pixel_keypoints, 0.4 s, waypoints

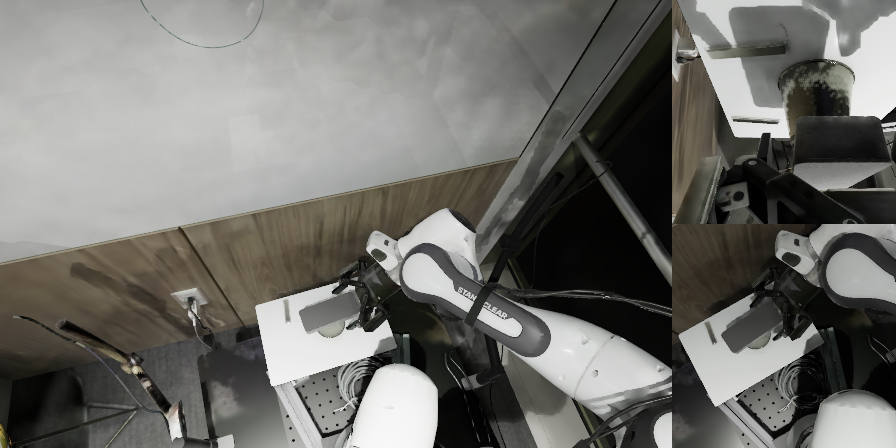R 12 198 955, -66 60 46, 35 78 -51, 87. Camera 1047, 0 -50 -87

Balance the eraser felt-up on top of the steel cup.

R545578473499588477517656472
